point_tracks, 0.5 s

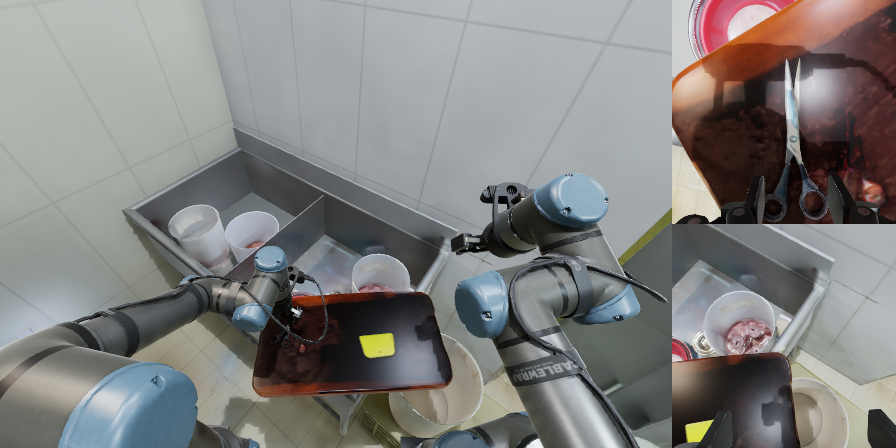R 324 63 698, 4 30 95, 100 3 -5, 88. L -162 302 957, 1 70 72, 92 28 -28, 45. Camera 1323, 0 -70 -72
0: (503.3, 238.5, 0.583)
1: (453.9, 250.9, 0.700)
2: (502.1, 252.4, 0.695)
10: (279.0, 300.6, 0.871)
11: (293.5, 324.2, 0.948)
12: (275.3, 316.7, 0.966)

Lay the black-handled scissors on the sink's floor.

10: (280.2, 305.4, 0.888)
11: (294.4, 328.3, 0.965)
12: (276.5, 320.7, 0.983)
